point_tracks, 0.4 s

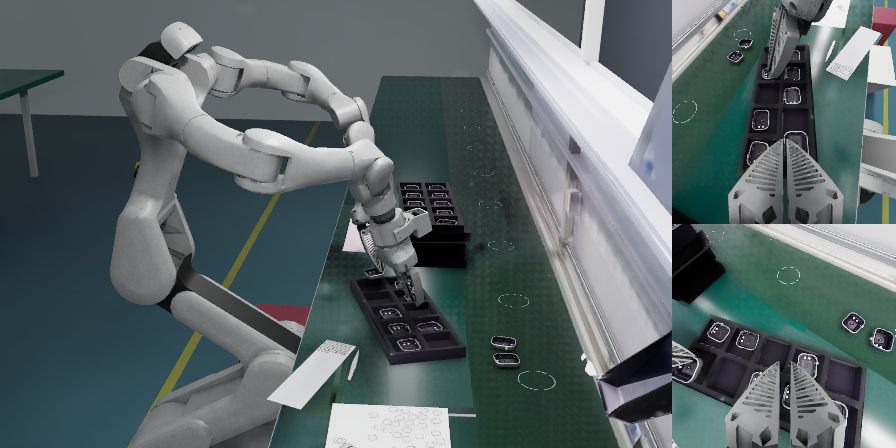R 185 171 1850, 33 79 52, 50 32 -81, 16. L 114 107 2005, 17 98 -8, -97 15 -21, 2. Camera 870, 0 -94 -34
0: (400.5, 258.2, 1.788)
1: (411.2, 294.8, 1.864)
2: (420.0, 300.8, 1.836)
10: (373.0, 219.7, 2.015)
11: (376.9, 267.2, 2.003)
12: (385.4, 265.8, 2.008)

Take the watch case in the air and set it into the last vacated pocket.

0: (379.1, 240.8, 1.796)
1: (391.0, 274.8, 1.880)
2: (403.0, 278.5, 1.854)
10: (378.6, 216.1, 2.005)
11: (381.9, 263.7, 1.990)
12: (389.8, 262.5, 1.990)
